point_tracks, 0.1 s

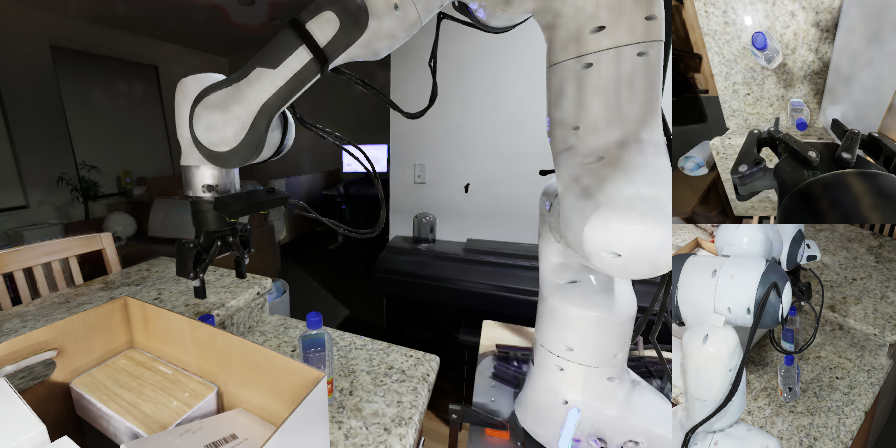R -201 114 584, 2 97 24, -47 22 -85, 88. Camera 489, -3 -97 -24
0: (215.8, 222.5, 0.555)
1: (244.6, 277.2, 0.630)
2: (197.5, 300.9, 0.538)

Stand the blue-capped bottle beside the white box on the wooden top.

0: (196.0, 242.0, 0.580)
1: (225.9, 292.2, 0.655)
2: (179.4, 318.0, 0.561)
